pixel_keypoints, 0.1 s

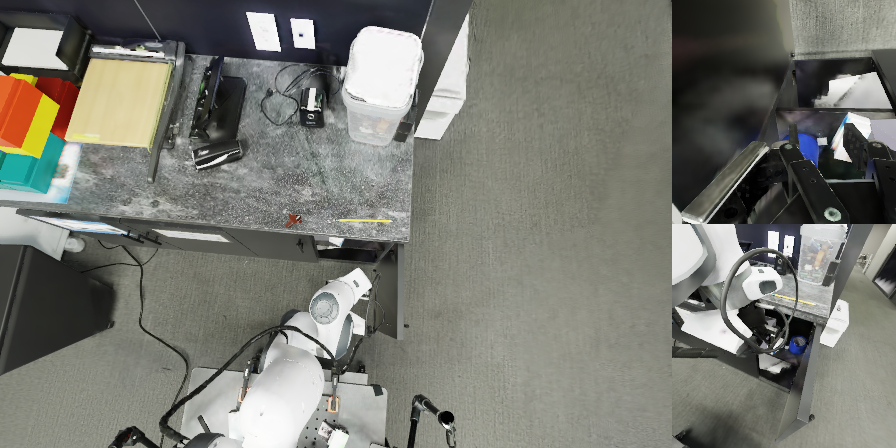R 54 196 1103, 23 2 97, -97 -12 23, 39. Camera 1039, 0 -25 -97

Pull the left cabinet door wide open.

R498598505516590506495583505
